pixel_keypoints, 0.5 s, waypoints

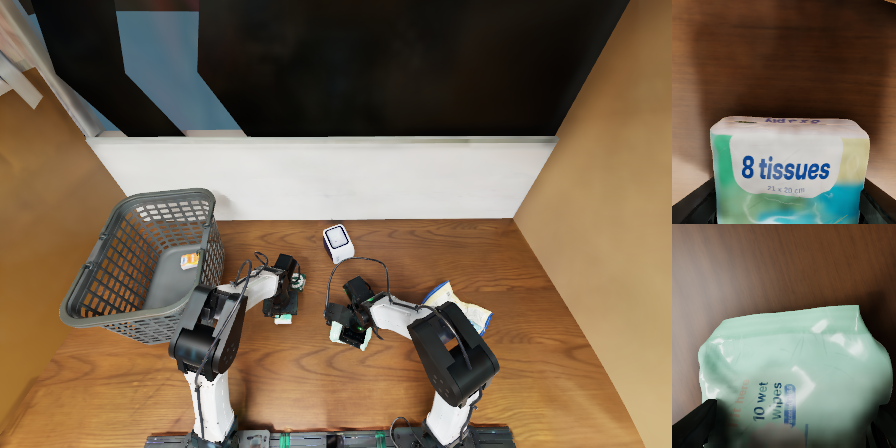R 32 334 853, -34 55 76, 28 -71 64, 63. L -169 286 892, -1 60 80, 100 -3 4, 51. Camera 871, 1 -67 -74

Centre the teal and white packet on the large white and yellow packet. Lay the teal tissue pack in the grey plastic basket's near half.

R526637480508672487514638480 L440598458456621463436622463
